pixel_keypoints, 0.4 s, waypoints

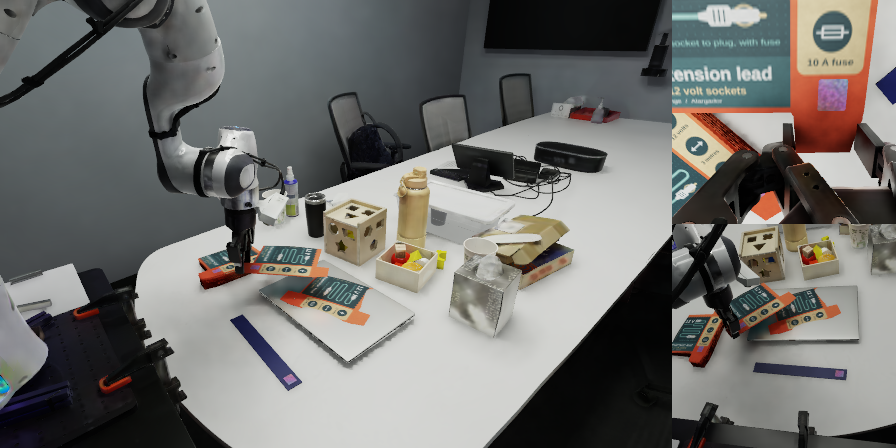R -236 103 1000, -6 90 43, -11 42 -90, 49. Camera 629, -2 -90 -44

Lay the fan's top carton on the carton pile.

R372491549374549528379562543
